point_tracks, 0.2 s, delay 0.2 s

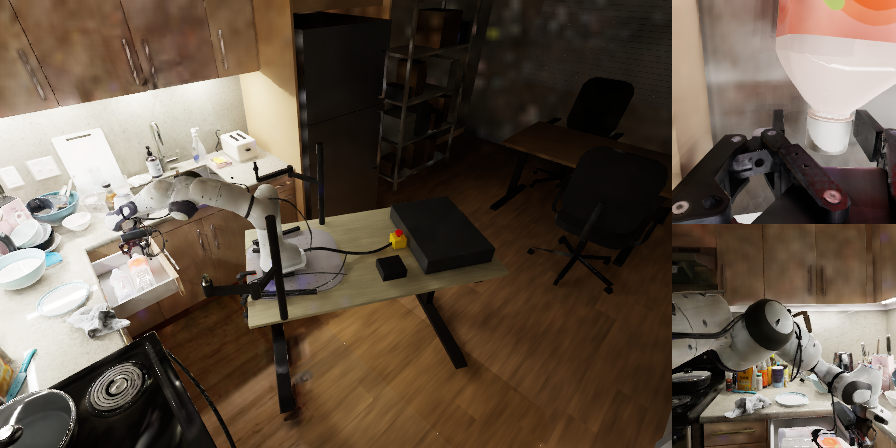R -1041 170 1778, -5 89 45, -75 26 -61, 56. Camera 1117, 0 -80 -60
0: (132.3, 236.3, 1.724)
1: (145.2, 254.1, 1.801)
2: (129.3, 258.8, 1.755)

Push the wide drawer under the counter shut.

0: (131.4, 232.2, 1.713)
1: (144.5, 250.3, 1.789)
2: (128.3, 254.8, 1.743)
